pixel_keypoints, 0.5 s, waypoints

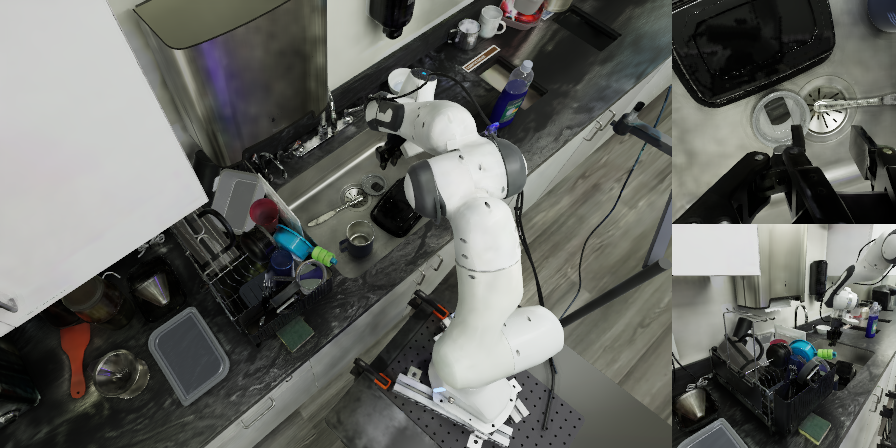R 167 -191 1445, -17 57 81, -84 35 -42, 35. Camera 1251, -1 -45 -89

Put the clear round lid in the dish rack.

R563392611555424604541428599
